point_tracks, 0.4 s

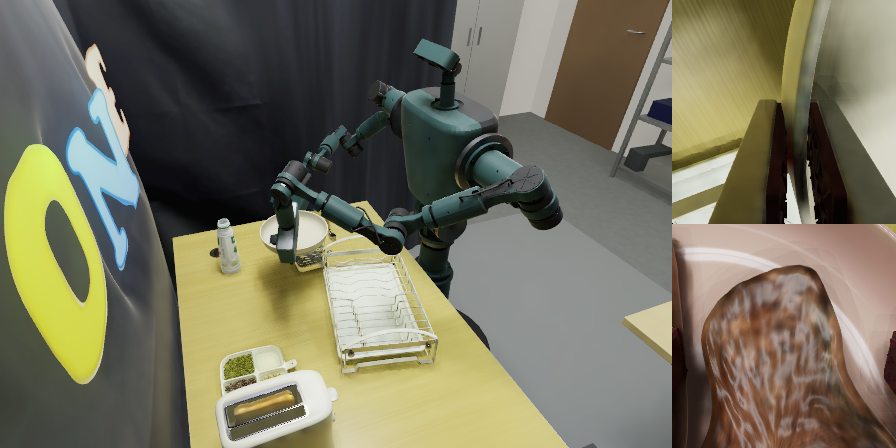R -218 7 1633, -41 91 7, -74 -38 55, 62. L -127 82 1256, 2 56 83, 3 -83 56, 6. Camera 962, 0 -83 -56
0: (291.2, 196.9, 1.624)
1: (285.8, 229.9, 1.610)
2: (271.5, 221.8, 1.655)
10: (288.1, 229.6, 1.156)
11: (293.0, 248.2, 1.263)
12: (292.2, 255.9, 1.249)

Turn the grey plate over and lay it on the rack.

0: (291.6, 172.9, 1.577)
1: (287.6, 206.3, 1.552)
2: (275.3, 201.6, 1.611)
10: (288.7, 224.4, 1.114)
11: (293.5, 244.8, 1.219)
12: (292.7, 250.9, 1.208)
